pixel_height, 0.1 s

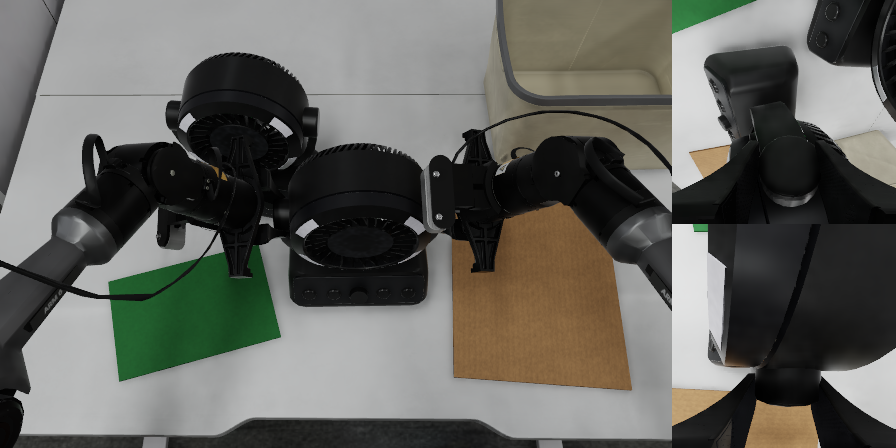R 126 654 351, -40 88 26, -1 -29 96, 39. L -88 656 346, 44 86 25, -1 -28 96, 38. Camera 854, -1 89 45, 100 2 0

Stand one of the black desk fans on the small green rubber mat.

R443210203501500500482 L274214202502501500482
